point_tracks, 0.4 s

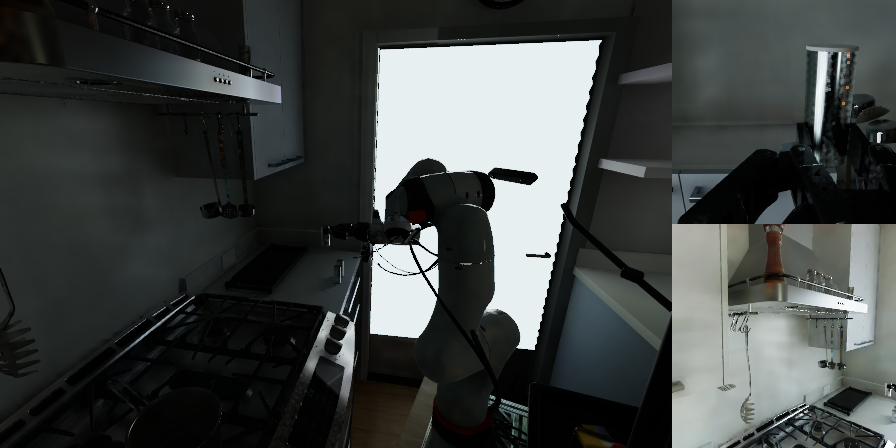R -35 23 1260, -98 -5 20, -20 28 -94, 31. Camera 694, 0 -96 -30
0: (357.8, 231.6, 1.237)
1: (328.6, 228.1, 1.285)
2: (325.5, 232.0, 1.236)

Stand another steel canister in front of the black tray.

0: (360.6, 242.0, 1.282)
1: (331.4, 239.0, 1.315)
2: (330.3, 240.6, 1.296)
